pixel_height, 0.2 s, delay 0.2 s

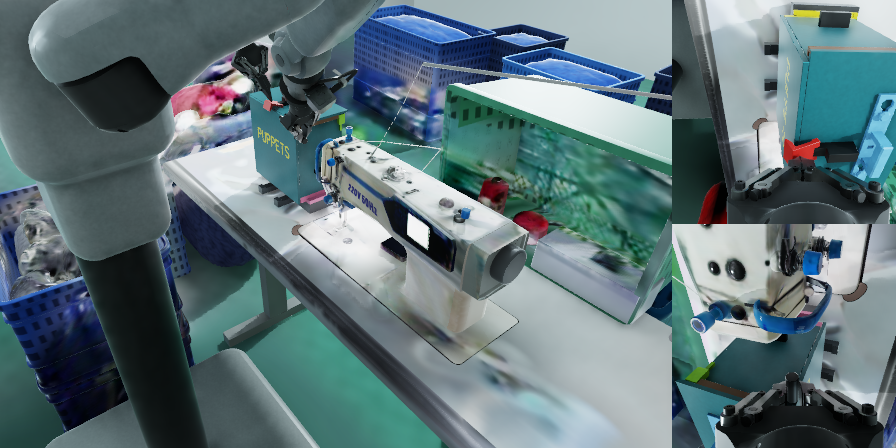R -75 489 1029, -5 81 58, -75 35 -56, 14. L -154 441 1140, 43 85 -30, 74 -14 65, 0. Camera 711, 0 58 82, 100 0 0

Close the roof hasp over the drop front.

R302138221500500500493 L269102261500500501500
